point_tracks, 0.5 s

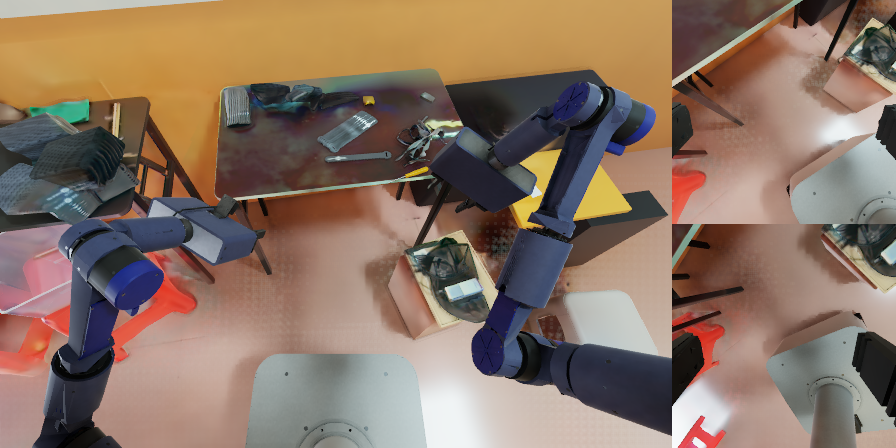R 225 -55 653, -25 33 91, 82 57 2, 67. L -183 -1 622, 32 -7 94, 85 45 -26, 82. Base. Head 0 60. Camera 751, 0 -50 -87
0: (486.1, 168.5, 0.544)
1: (428.8, 185.1, 0.652)
2: (463.6, 209.3, 0.654)
10: (196.7, 229.1, 0.509)
11: (262.7, 235.7, 0.609)
12: (222.0, 212.1, 0.635)
base: (0.000, 0.000, 0.000)
head: (0.000, 1.048)

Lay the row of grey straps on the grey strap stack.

0: (486.1, 168.5, 0.544)
1: (428.8, 185.0, 0.652)
2: (463.4, 209.2, 0.654)
10: (196.7, 229.0, 0.509)
11: (262.8, 235.7, 0.609)
12: (222.1, 212.0, 0.635)
base: (0.024, 0.007, -0.018)
